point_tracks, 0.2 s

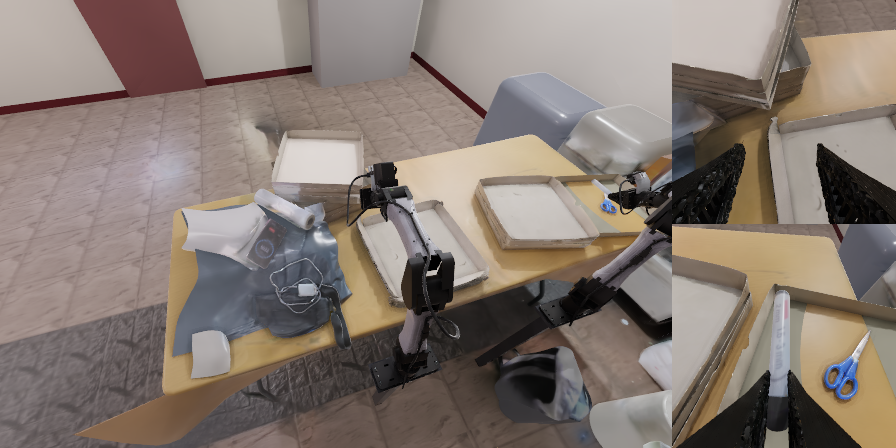R 1114 -112 1127, -18 -20 96, 96 -24 13, 15. L 129 -91 977, -9 -9 99, 99 -11 8, 64. Camera 950, 0 -62 -78
0: (650.7, 199.5, 1.011)
1: (609.4, 197.1, 1.124)
2: (616.8, 195.1, 1.129)
10: (381.7, 197.9, 0.858)
11: (384.6, 196.7, 0.981)
12: (361.1, 199.1, 0.974)

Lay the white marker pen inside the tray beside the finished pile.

0: (642.9, 203.3, 1.050)
1: (606.2, 199.6, 1.165)
2: (610.4, 199.1, 1.168)
10: (374.6, 188.9, 0.864)
11: (380.9, 184.3, 0.982)
12: (357.1, 185.0, 0.980)
